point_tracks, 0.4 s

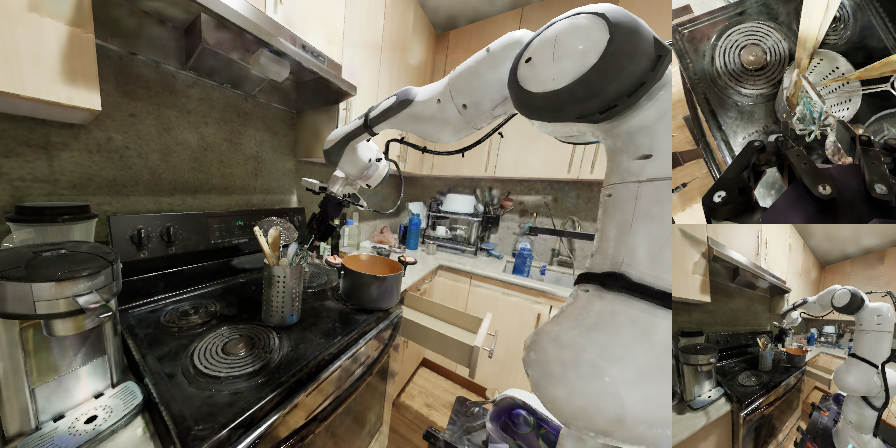R -82 64 707, -51 86 2, -40 -26 88, 54. Camera 967, 6 -98 -17
0: (328.9, 210.7, 0.704)
1: (312.2, 249.9, 0.674)
2: (304.9, 241.5, 0.739)

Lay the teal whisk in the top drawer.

0: (324.5, 217.5, 0.708)
1: (307.4, 256.7, 0.681)
2: (300.8, 247.3, 0.746)
